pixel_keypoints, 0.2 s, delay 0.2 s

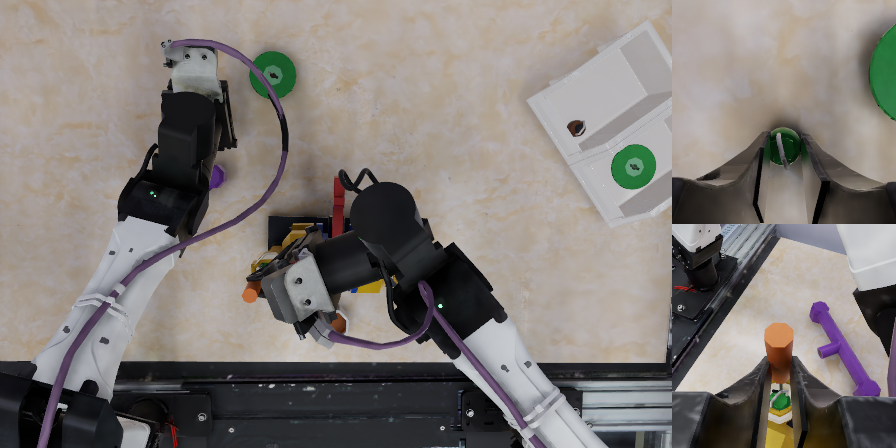R -88 70 563, -93 33 17, -36 -92 -14, 15. L -184 -178 740, -1 -77 64, 100 2 4, 25. Camera 783, 3 11 -99

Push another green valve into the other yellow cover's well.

R522543464425605467419579472 L365406500386325499372323501
